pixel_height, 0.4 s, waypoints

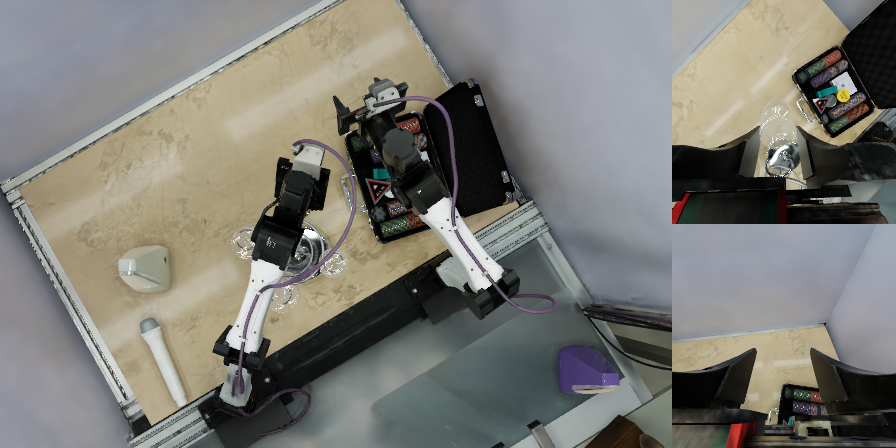R 49 1194 336, -44 16 89, 90 5 43, 88. L -58 1319 175, 18 71 68, 97 -2 -23, 56. Camera 1572, 1 100 6, 100 -1 0

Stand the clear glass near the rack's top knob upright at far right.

R357091378 L305180259501500500488
